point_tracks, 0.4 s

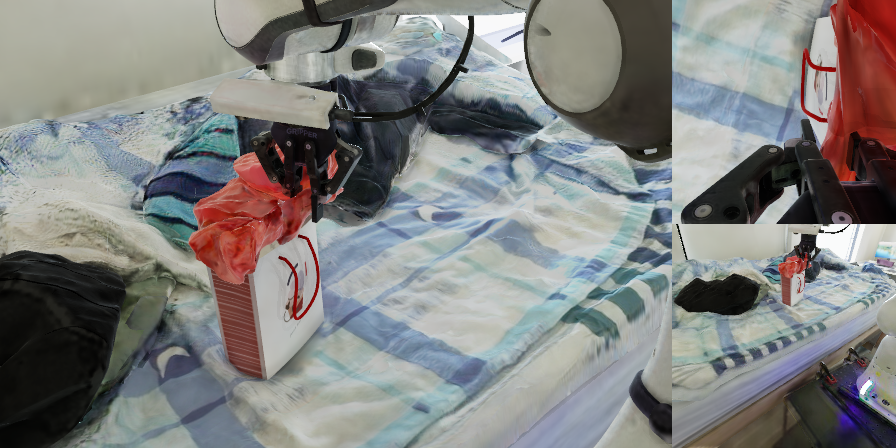R -34 -19 1004, 0 89 46, -91 -19 37, 23. Camera 652, 0 -88 -47
0: (305.2, 113.3, 0.948)
1: (323.3, 211.4, 0.996)
2: (291.5, 205.0, 1.011)

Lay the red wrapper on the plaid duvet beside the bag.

0: (308.1, 114.7, 0.945)
1: (316.6, 210.9, 0.998)
2: (301.6, 207.8, 1.005)
